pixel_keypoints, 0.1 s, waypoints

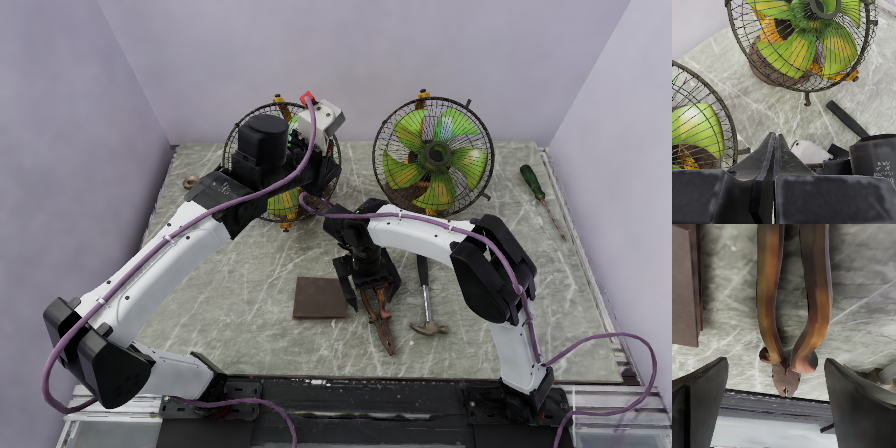R 78 170 890, 5 62 78, 96 -25 14, 72. L 1 -102 725, 67 -37 64, 71 56 -43, 0. Camera 872, -3 -57 -82

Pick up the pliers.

R538575521519633508560615508 L451448500504421500496413500
